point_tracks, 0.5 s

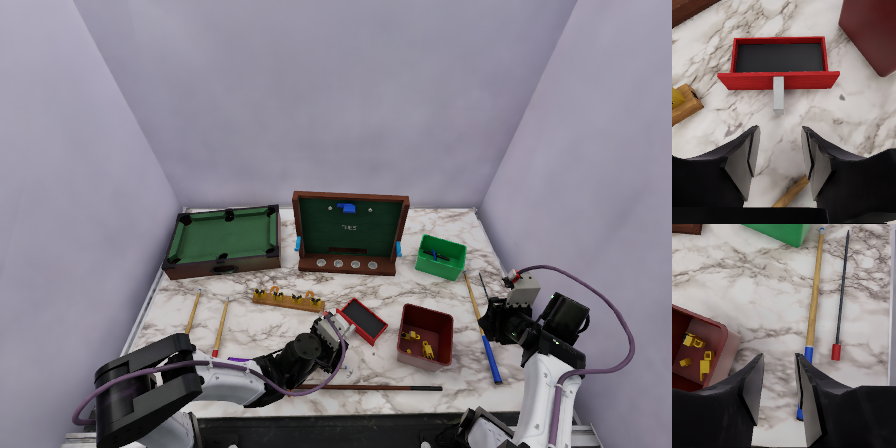R 375 235 750, -11 -16 98, 99 -3 10, 34. L 5 306 799, 63 -21 75, 72 51 -46, 41. Camera 840, 1 -68 -73
0: (524.0, 347.5, 0.632)
1: (478.7, 321.0, 0.747)
2: (499.5, 319.6, 0.752)
10: (305.8, 367.5, 0.709)
11: (346.7, 349.8, 0.785)
12: (329.6, 333.6, 0.813)

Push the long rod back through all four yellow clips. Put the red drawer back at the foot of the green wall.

0: (546.9, 357.7, 0.645)
1: (503.6, 325.5, 0.762)
2: (525.3, 323.6, 0.761)
10: (308.6, 365.0, 0.710)
11: (349.5, 346.6, 0.784)
12: (332.0, 330.6, 0.813)
